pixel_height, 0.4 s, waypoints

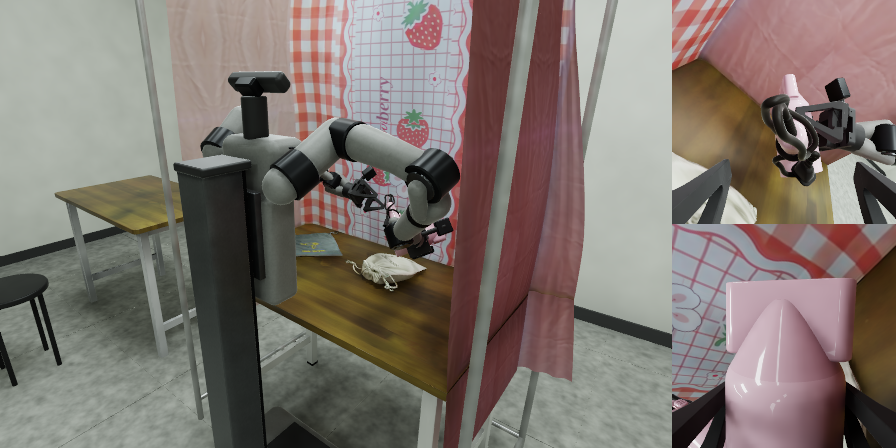R 261 464 1151, 40 32 86, 34 82 -46, 66. L 142 396 1311, 77 12 -63, -39 -69 -60, 75. Camera 651, 0 34 94, 100 0 0

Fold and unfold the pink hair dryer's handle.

R420233196506507500459 L379201256498499499501
